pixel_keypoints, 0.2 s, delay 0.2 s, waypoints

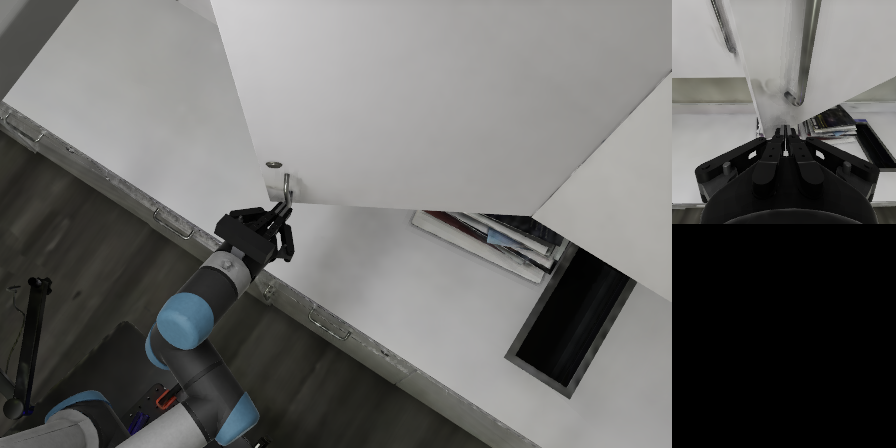R -90 -20 1463, 46 -58 67, 84 53 -12, 1. Camera 1927, 0 -22 -98

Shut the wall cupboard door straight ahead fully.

R423438519455376517463384518
